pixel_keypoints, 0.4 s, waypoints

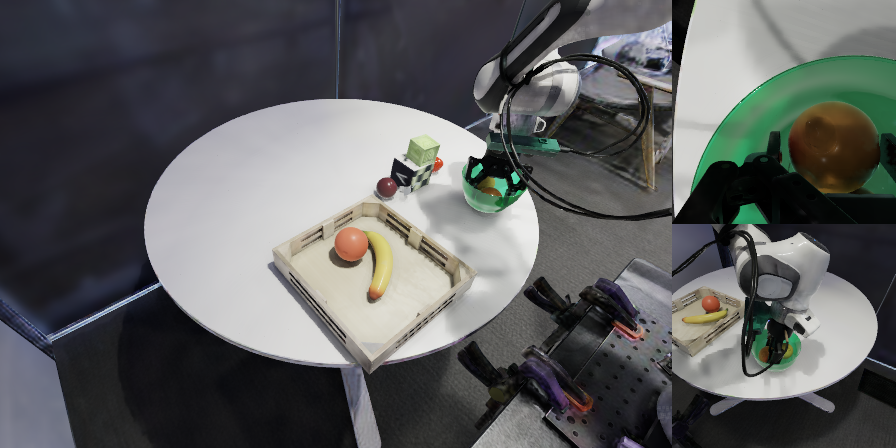R 376 -58 864, -8 89 46, -97 -17 16, 73. Camera 597, 1 -71 -71

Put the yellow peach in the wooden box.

R666394500663467503640463496
